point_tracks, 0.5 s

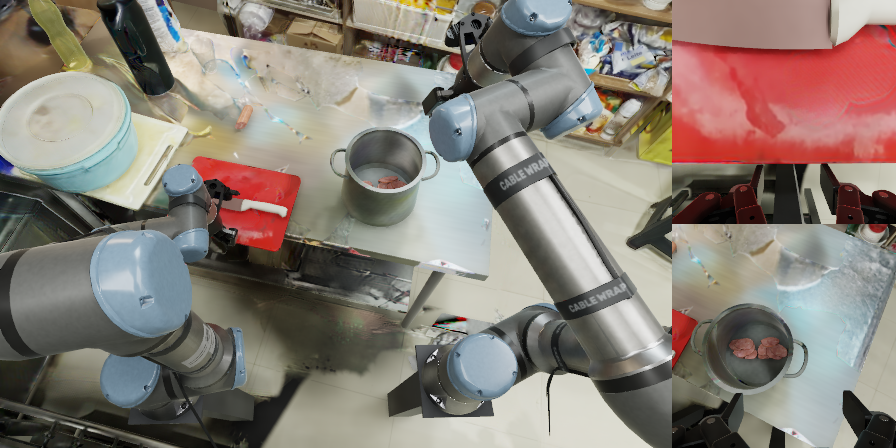R 232 -222 821, -8 17 98, 97 -20 12, 88. L -319 53 1114, 0 46 89, 97 20 -10, 53. Camera 1022, 1 -46 -89
0: (476.8, 83.0, 0.703)
1: (426.3, 118.1, 0.814)
2: (476.7, 109.0, 0.827)
10: (206.7, 222.8, 1.007)
11: (231.7, 246.1, 1.110)
12: (206.2, 240.6, 1.117)

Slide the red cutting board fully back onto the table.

0: (476.9, 83.0, 0.703)
1: (426.4, 118.1, 0.814)
2: (476.7, 109.0, 0.827)
10: (211.9, 211.9, 1.023)
11: (236.0, 236.0, 1.126)
12: (210.8, 230.5, 1.134)
